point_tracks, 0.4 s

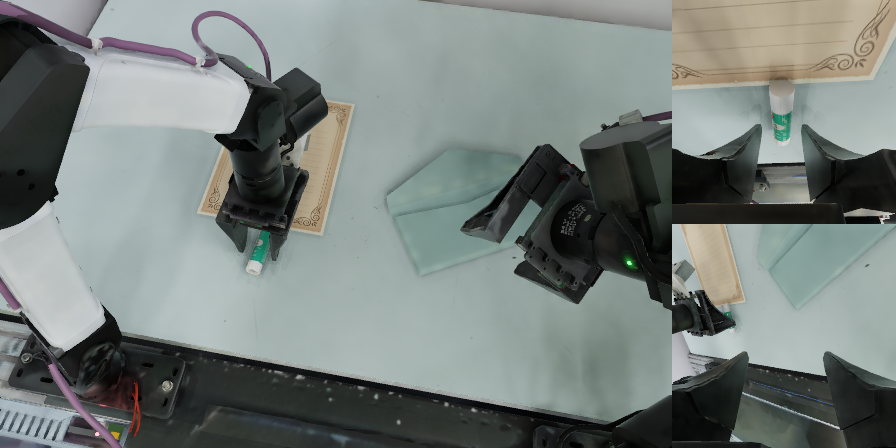R 178 21 603, -27 -14 95, 77 56 30, 78. L -102 27 752, 0 51 86, 97 22 -13, 40. Camera 689, 0 -50 -87
0: (577.8, 267.9, 0.489)
1: (470.0, 218.1, 0.588)
2: (531.7, 268.4, 0.618)
10: (248.2, 194.4, 0.648)
11: (281.4, 248.9, 0.748)
12: (238.8, 238.7, 0.755)

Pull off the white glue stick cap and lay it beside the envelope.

0: (577.8, 267.9, 0.489)
1: (470.3, 218.4, 0.588)
2: (531.5, 268.2, 0.618)
10: (247.4, 201.9, 0.655)
11: (280.0, 255.2, 0.755)
12: (238.2, 244.6, 0.763)
